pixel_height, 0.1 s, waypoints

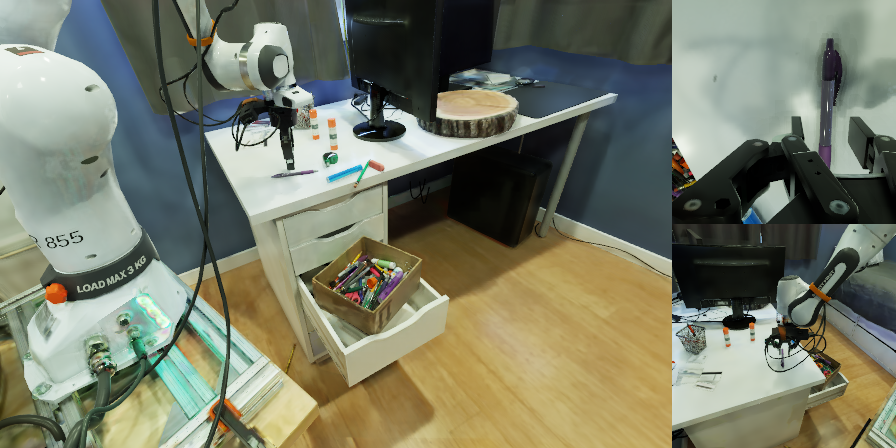R -165 394 874, -2 100 -2, -11 1 99, 38. Camera 438, -5 58 81, 100 9 0

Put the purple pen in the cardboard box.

R294171016502500498499
